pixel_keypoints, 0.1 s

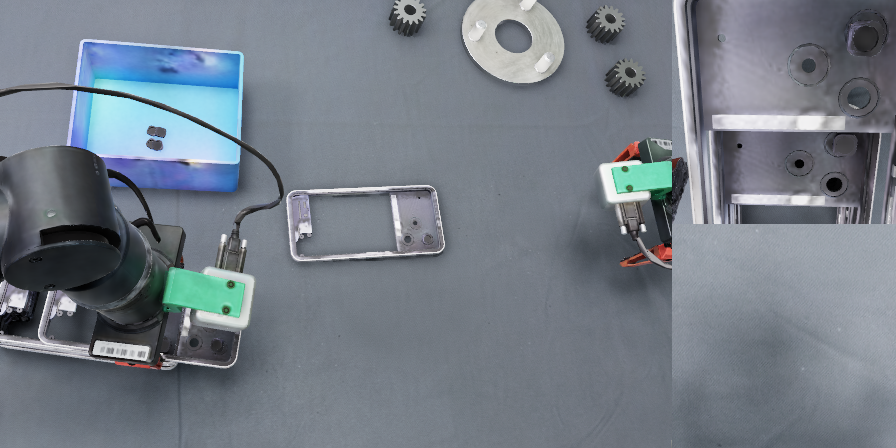R 316 -8 738, -35 33 88, -8 -94 33, 93. L -154 77 595, 2 34 94, -12 93 -34, 80. Camera 696, 17 -33 -93

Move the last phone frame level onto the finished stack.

R869424500799566499776416501 L244565502283698504305552498
